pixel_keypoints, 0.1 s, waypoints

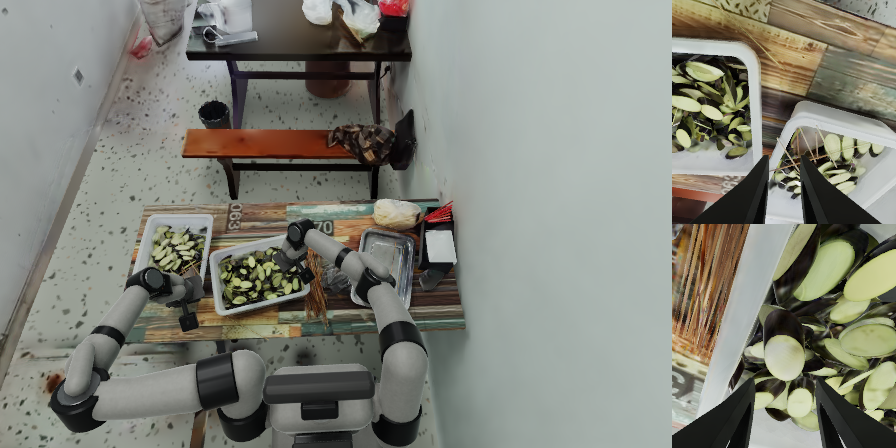R -159 134 1313, -12 38 92, -77 54 -32, 39. L -424 214 1126, -6 35 94, -95 27 -16, 20. Camera 1310, 1 -51 -86

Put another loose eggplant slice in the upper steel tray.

R456541501463550502446566500 L345595500351611500364605500
